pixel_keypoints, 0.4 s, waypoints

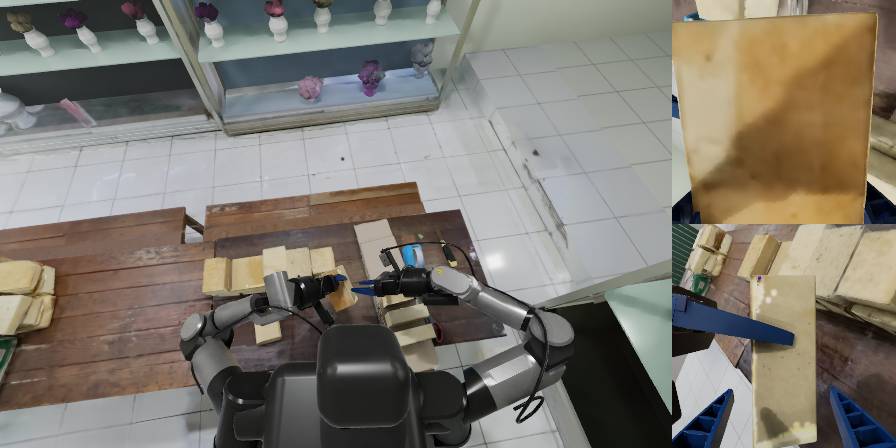R 77 210 964, -87 14 47, 45 -14 88, 62. L -1 204 1000, 55 6 84, -77 44 47, 77. Camera 1259, -1 -45 -89

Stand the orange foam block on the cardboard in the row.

R541590528503600521514586533 L479594500493592490506583509
